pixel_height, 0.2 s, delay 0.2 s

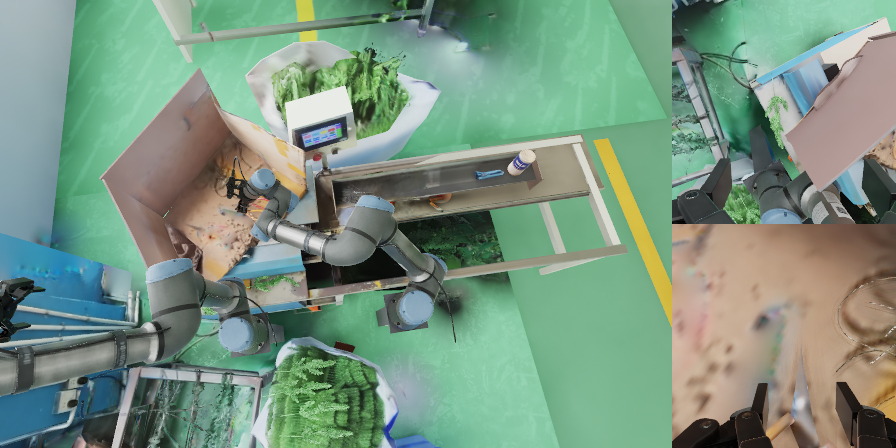R -419 1401 537, -53 85 1, 3 0 100, 48. L -755 892 65, 4 98 20, 32 -20 92, 87. Camera 1447, 0 95 30, 100 0 0

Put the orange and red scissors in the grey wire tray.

R237205025500501500499 L035307555500500500501
